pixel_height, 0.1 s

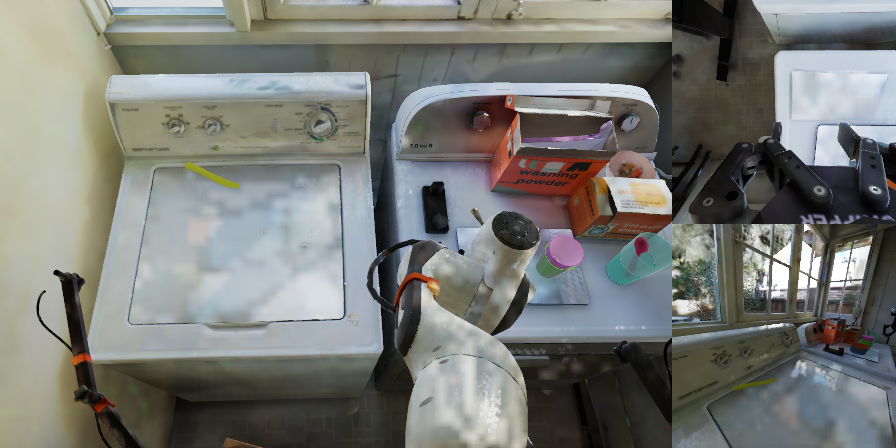R 264 939 297, 0 100 0, 1 0 100, 60. Camera 1090, 1 89 45, 100 -1 0

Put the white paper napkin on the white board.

R458302151500500500499
